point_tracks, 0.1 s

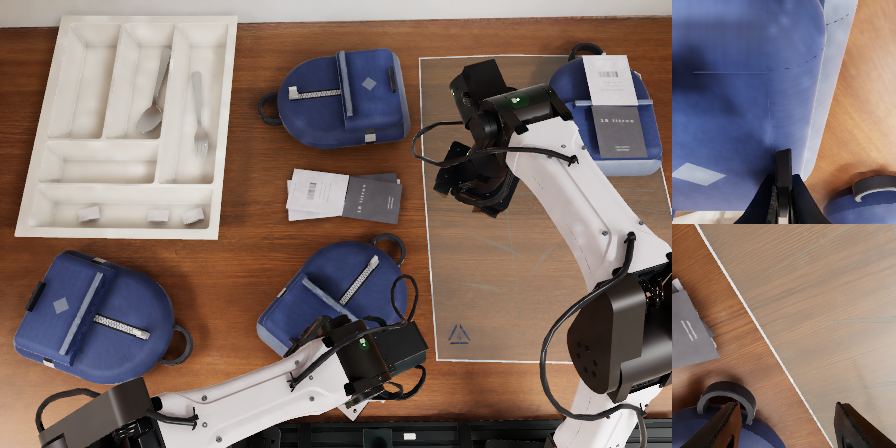R 188 -38 825, -5 32 95, 89 44 -10, 46. L -48 180 795, -32 4 95, -63 74 -24, 6. Camera 896, -2 -32 -95
0: (487.2, 164.4, 0.711)
1: (441.7, 188.8, 0.828)
2: (482.6, 208.1, 0.822)
10: (327.9, 366.1, 0.682)
11: (296.6, 356.5, 0.792)
12: (308.2, 342.2, 0.798)

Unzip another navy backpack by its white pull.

0: (463.8, 176.5, 0.704)
1: (420.0, 201.5, 0.819)
2: (459.5, 223.3, 0.812)
10: (328.1, 366.3, 0.682)
11: (298.0, 355.0, 0.793)
12: (306.9, 344.0, 0.798)
